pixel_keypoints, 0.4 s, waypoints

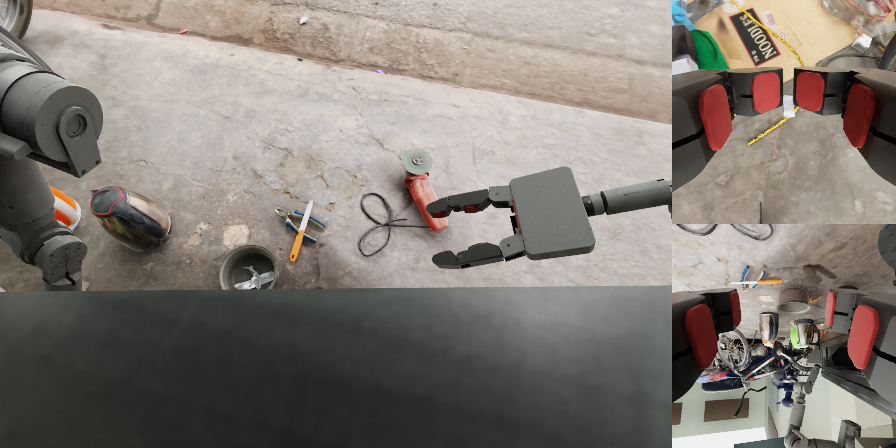R 243 26 770, -85 21 48, -1 91 -41, 106. L -597 389 711, -41 76 50, -74 -60 30, 2. Base. Camera 968, 0 -41 -91

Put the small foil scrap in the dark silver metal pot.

R654500500 L247697495250732507253739509 B500500500
